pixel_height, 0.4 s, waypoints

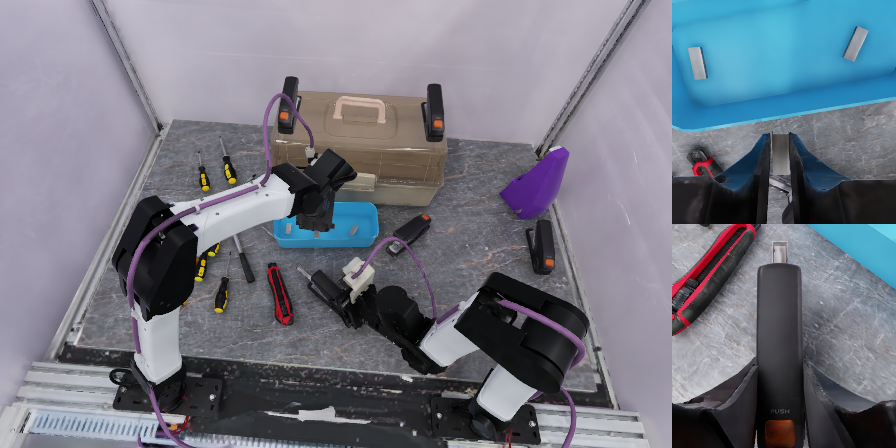R 14 805 346, -70 32 64, 67 0 74, 29. L -30 744 492, 8 86 50, 99 -1 -13, 11. Camera 854, 1 83 55, 100 -1 0

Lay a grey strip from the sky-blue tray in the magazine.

R337296049500500500471 L307238103494453503489
